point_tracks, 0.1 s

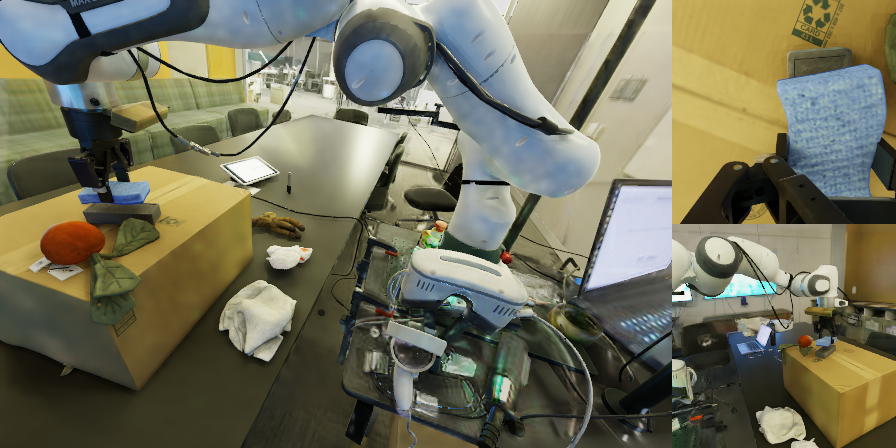R -462 -68 545, -14 84 52, 12 54 -83, 58. Camera 625, 15 -84 -52
0: (97.1, 133.5, 0.483)
1: (126.9, 184.3, 0.578)
2: (105.0, 200.4, 0.513)

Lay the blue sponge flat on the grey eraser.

0: (98.9, 140.7, 0.489)
1: (122.9, 193.7, 0.568)
2: (112.3, 201.8, 0.536)
